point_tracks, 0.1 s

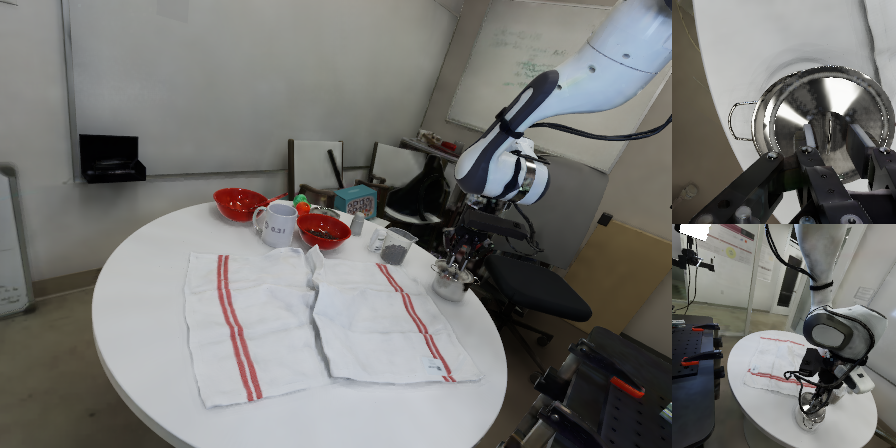R 314 105 896, -25 88 41, -96 -27 -1, 25. Camera 473, 25 -88 -41
0: (474.5, 223.9, 0.847)
1: (463.9, 266.4, 0.896)
2: (447.3, 261.8, 0.896)

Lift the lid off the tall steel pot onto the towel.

0: (474.0, 224.0, 0.846)
1: (459.2, 265.2, 0.895)
2: (451.9, 263.3, 0.895)
